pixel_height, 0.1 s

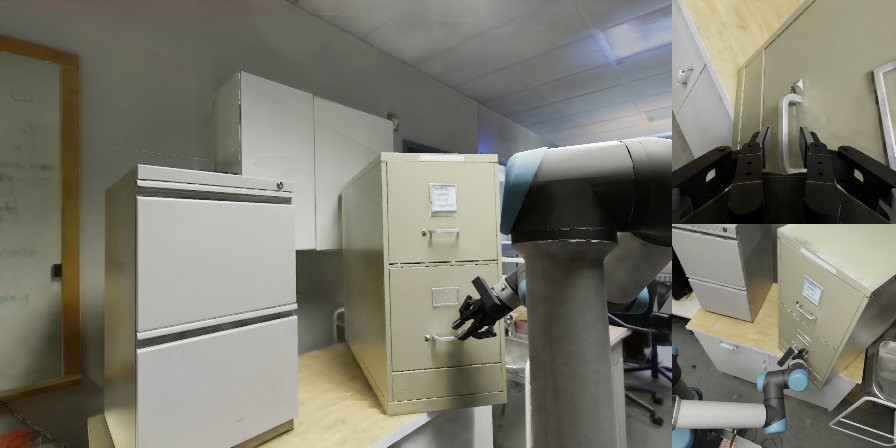R 353 288 946, -59 67 44, -12 -62 78, 28. Camera 539, 0 -3 100, 100 2 0

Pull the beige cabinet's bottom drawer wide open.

R457333241500500500501
